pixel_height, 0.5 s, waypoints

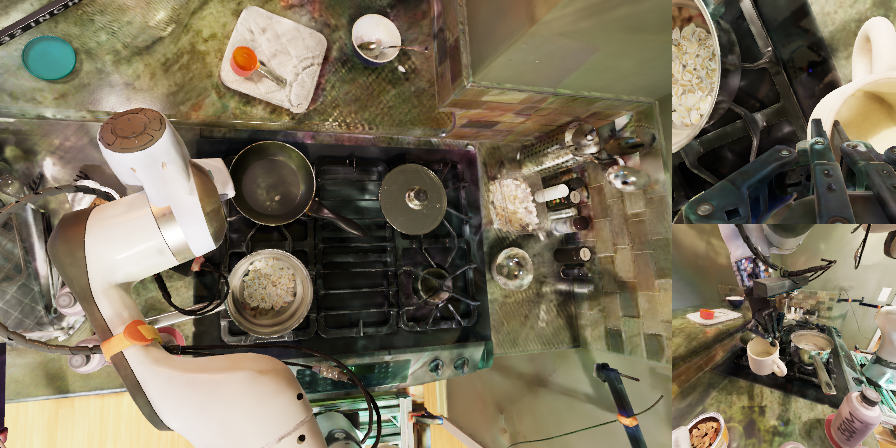R -107 746 75, 7 96 -26, -91 16 37, 9. Camera 929, 22 96 14, 97 -23 0

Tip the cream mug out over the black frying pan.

R167251137486485520491
